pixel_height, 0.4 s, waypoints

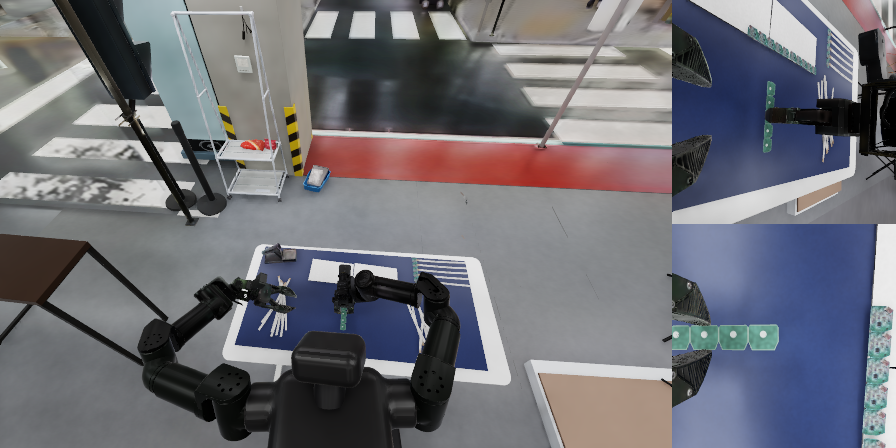R 13 1245 541, 1 100 2, 100 0 -7, 23. L -194 1150 546, 84 55 2, 2 1 -100, 47. Camera 1308, -1 76 65, 100 2 0

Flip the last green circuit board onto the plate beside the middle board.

R343309101542455506490 L315308136500500440498
